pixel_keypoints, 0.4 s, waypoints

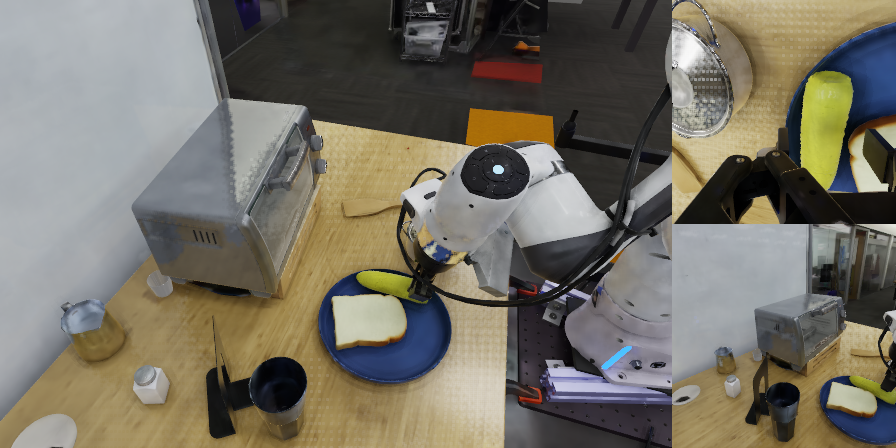R 151 95 739, -6 45 89, -31 84 -44, 59. Camera 653, 0 -74 -68

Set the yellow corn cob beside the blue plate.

R595567568584569559573627559
